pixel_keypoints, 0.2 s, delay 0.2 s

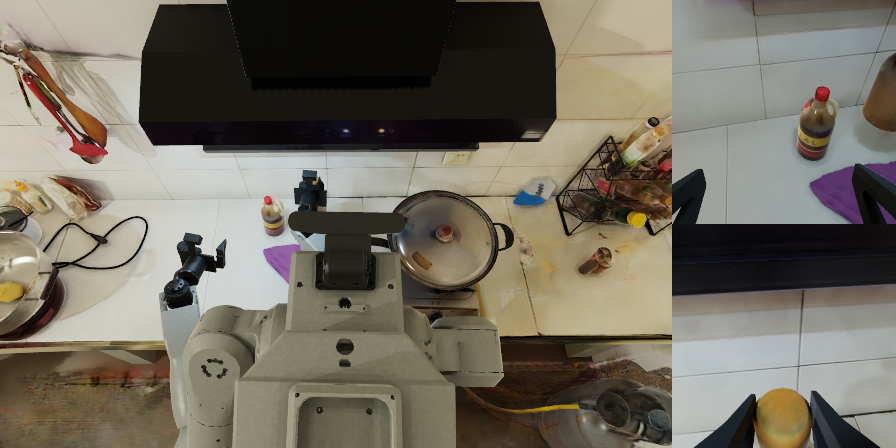R -73 -145 1348, 8 -71 70, 100 8 -4, 33. L -379 51 1235, 17 -65 74, 98 17 -9, 89. Camera 1459, -1 -48 -88

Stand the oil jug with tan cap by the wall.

R464477514467440511473439512 L357568499391529499357520499
